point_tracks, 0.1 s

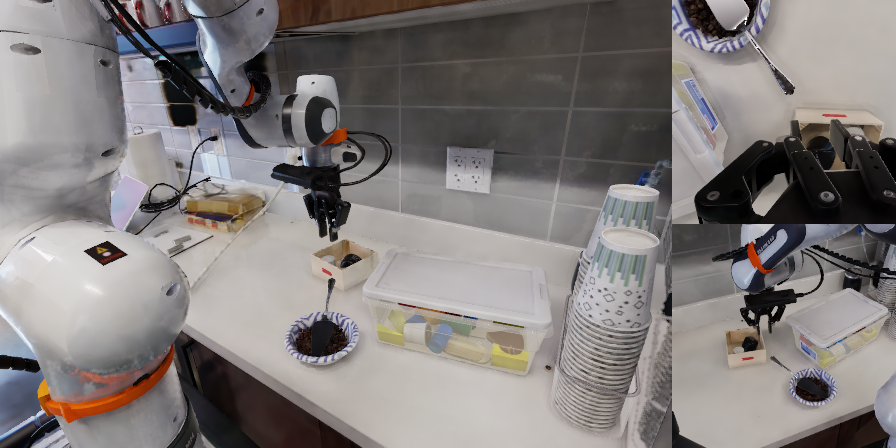R -18 23 869, 6 93 36, -69 -22 69, 32. Camera 540, -7 -91 -40
0: (324.5, 184.4, 0.826)
1: (336.0, 236.7, 0.851)
2: (321.0, 231.4, 0.887)

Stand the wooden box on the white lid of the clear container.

0: (326.6, 183.5, 0.874)
1: (337.6, 233.0, 0.900)
2: (323.6, 227.7, 0.937)
